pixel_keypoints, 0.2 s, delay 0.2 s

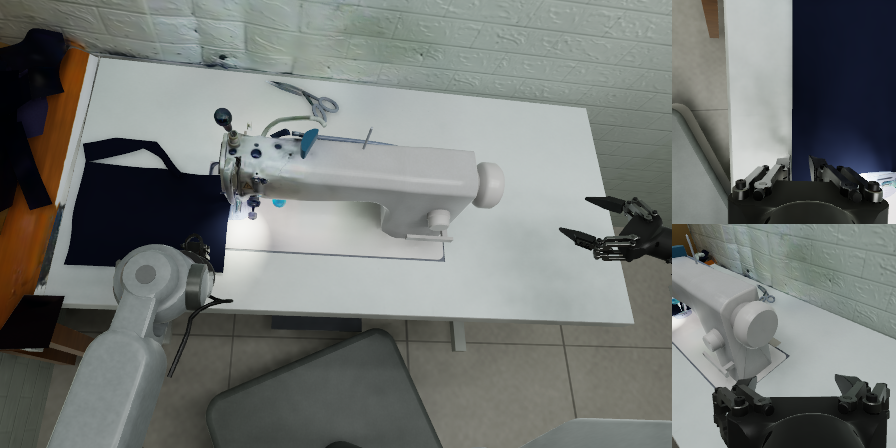R 411 -17 799, -66 -34 67, 70 -60 39, 89. L -241 79 850, -11 3 99, 6 -100 4, 23. Camera 865, 15 -36 -92

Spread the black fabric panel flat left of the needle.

L342541472357500470355550479
